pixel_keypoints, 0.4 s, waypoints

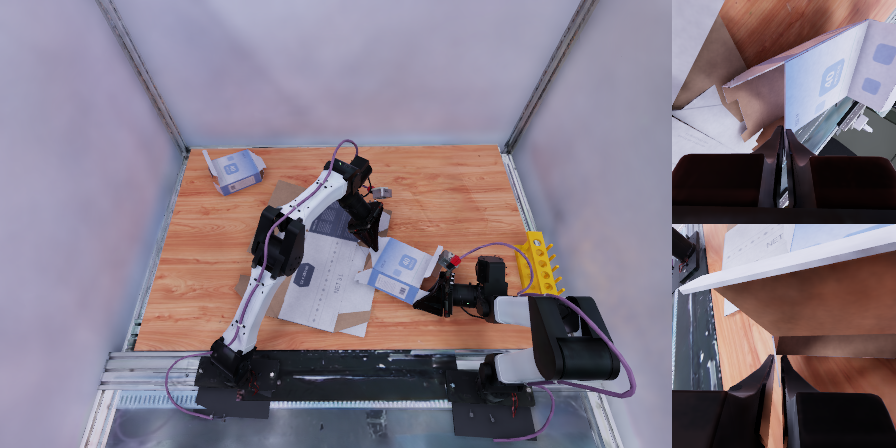R 215 205 945, -93 -3 37, 35 -41 84, 7. L 107 59 986, 61 68 41, 61 -9 -78, 2. Camera 953, -2 -53 -85

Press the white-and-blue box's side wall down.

R628627486579616498581610491 L514487496543533498539533491
